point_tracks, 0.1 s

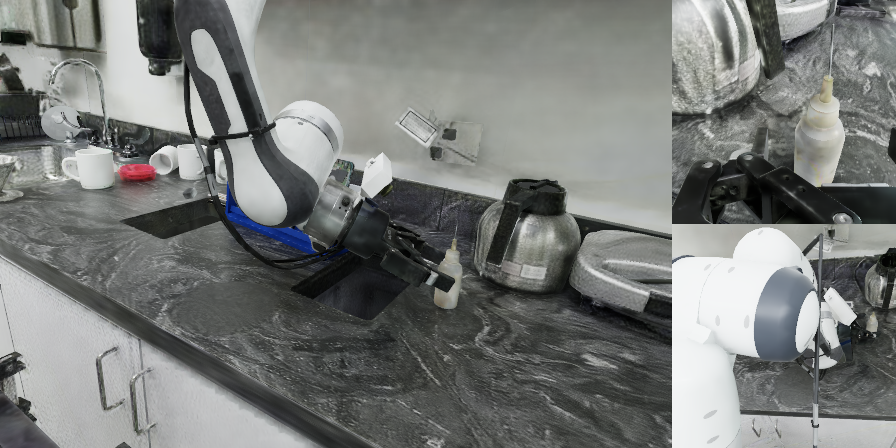R 165 71 629, 89 45 4, -11 32 -94, 88. Camera 324, 7 -94 -34
0: (375.4, 235.5, 0.623)
1: (443.0, 257.7, 0.679)
2: (452.9, 288.6, 0.578)

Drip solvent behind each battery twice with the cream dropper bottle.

0: (378.3, 242.1, 0.632)
1: (445.2, 264.0, 0.684)
2: (454.1, 294.1, 0.591)
